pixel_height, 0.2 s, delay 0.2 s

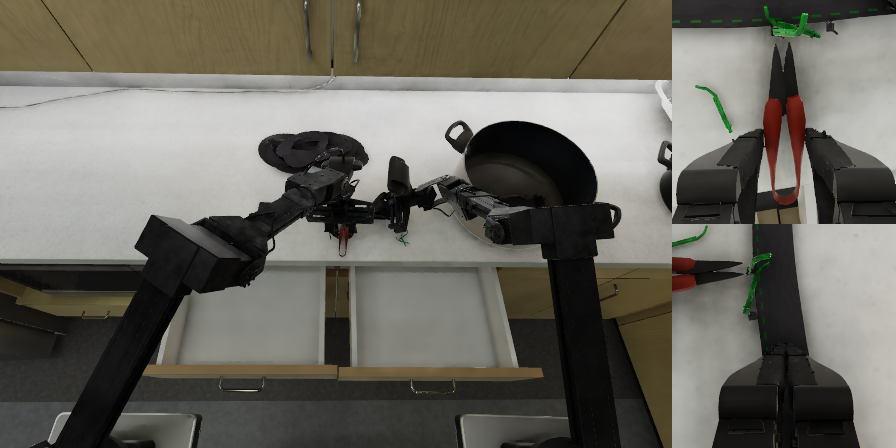R 93 749 430, -74 66 12, 16 0 99, 0. L 26 739 361, 13 99 -2, 99 -13 -9, 24. Camera 766, 1 89 46, 100 -1 0

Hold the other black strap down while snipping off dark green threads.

R370215010498500498500 L344232028501500501501
